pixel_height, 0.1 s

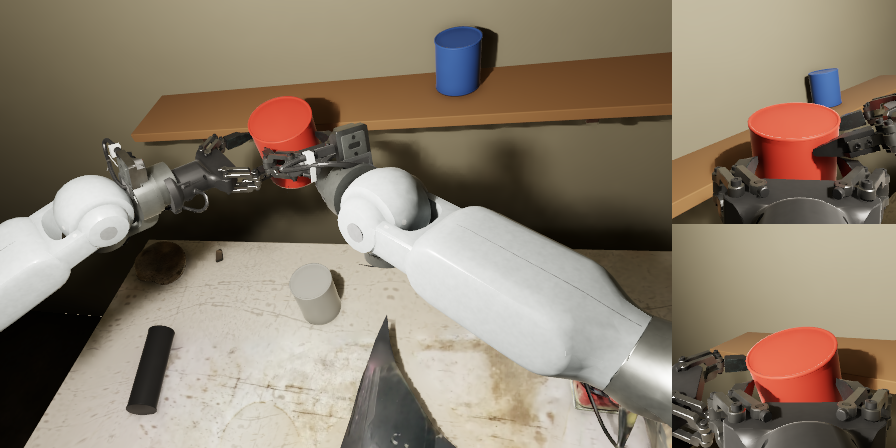R -159 411 584, -49 23 84, 87 17 46, 89. L -201 419 591, 73 21 65, 63 17 -76, 89. Camera 894, -15 72 68, 98 20 0

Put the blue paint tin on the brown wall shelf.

R284140493502498501500 L274147480500503500500
